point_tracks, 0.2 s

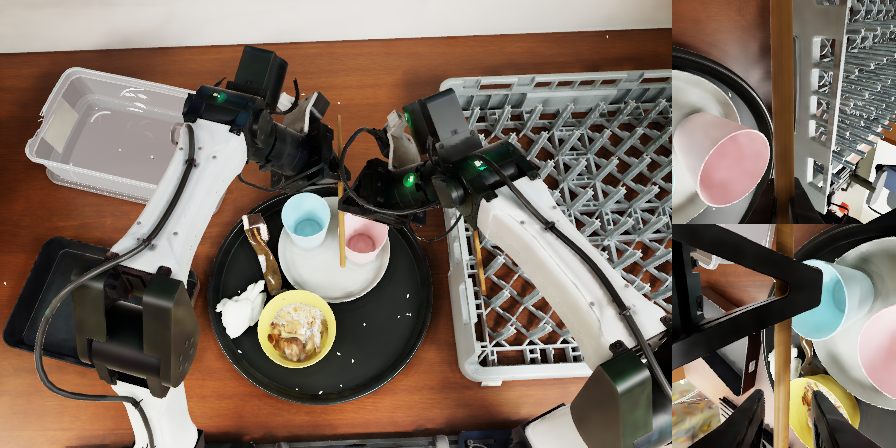R 22 -25 764, -68 17 71, 73 23 64, 24. L 8 -70 797, 71 25 66, 71 -28 -65, 7. Camera 902, 0 -36 -93
0: (420.9, 186.9, 0.679)
1: (340.3, 202.0, 0.750)
2: (363.2, 210.0, 0.778)
10: (276.2, 147.0, 0.718)
11: (348.0, 172.2, 0.789)
12: (334.7, 178.4, 0.806)

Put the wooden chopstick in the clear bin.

0: (466.8, 171.3, 0.652)
1: (382.6, 186.6, 0.733)
2: (414.2, 193.1, 0.765)
10: (272.8, 145.3, 0.718)
11: (342.0, 170.4, 0.794)
12: (331.9, 175.5, 0.807)
